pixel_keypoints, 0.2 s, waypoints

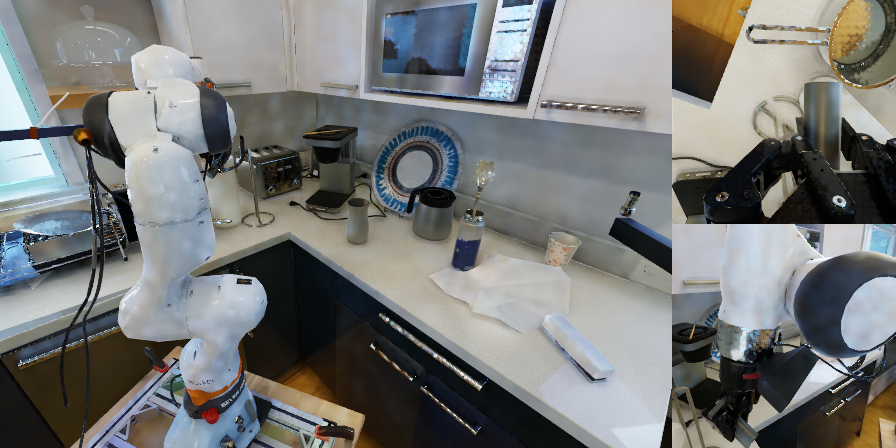R -414 -196 1086, -2 77 64, -93 -26 28, 32. Camera 626, 0 -88 -47

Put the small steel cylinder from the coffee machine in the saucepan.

R364372510373424505369422498
